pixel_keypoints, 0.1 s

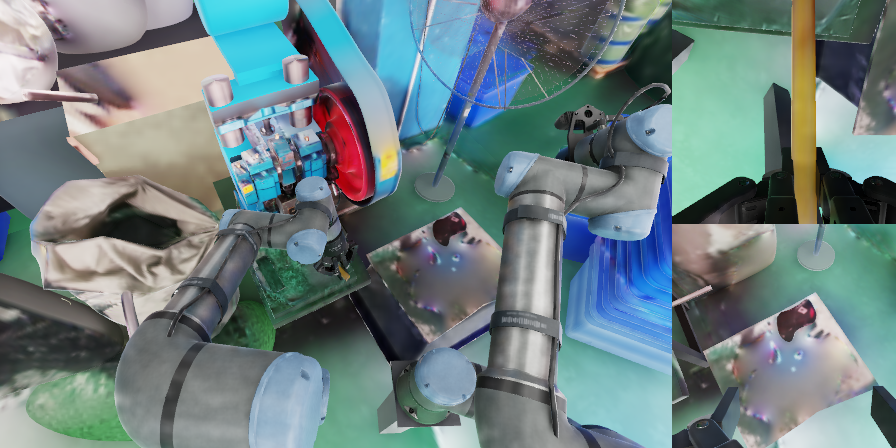R 462 -104 812, -1 9 100, 100 0 2, 87. L 17 139 993, 23 70 68, 82 -51 25, 15. Camera 1089, 1 -57 -82

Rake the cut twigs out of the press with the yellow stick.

L495530513508570510502576514
